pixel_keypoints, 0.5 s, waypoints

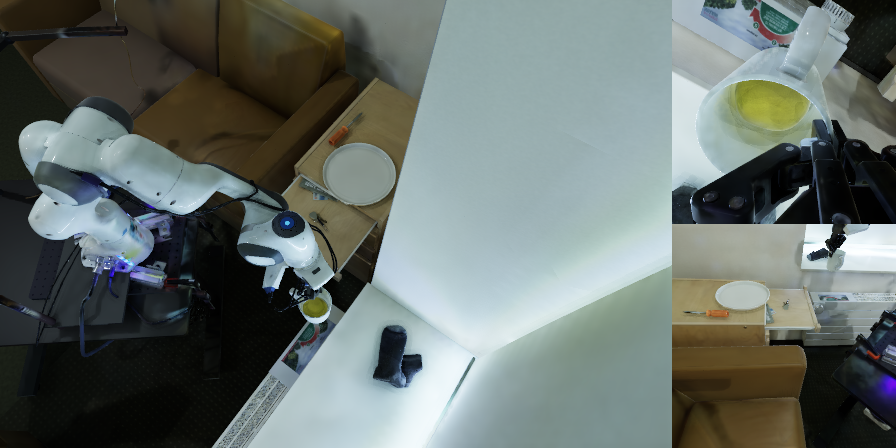R -51 182 1214, 15 53 84, 14 -85 51, 6. Camera 1354, -1 -46 -89

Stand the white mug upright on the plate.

R472462576482497573482490569
